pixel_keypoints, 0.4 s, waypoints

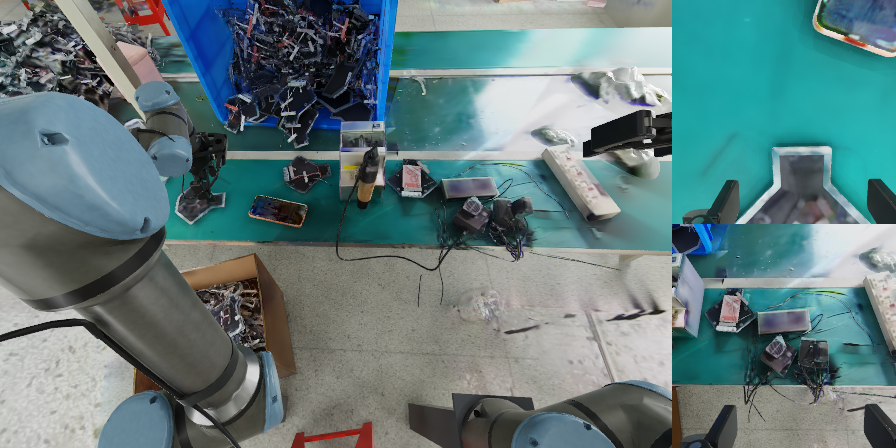R 386 -100 399, 6 3 100, 100 1 -6, 88. L -356 -104 856, 3 50 87, 12 86 -50, 87. Camera 738, -4 -50 -87

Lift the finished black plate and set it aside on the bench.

L369424551384480551387444540
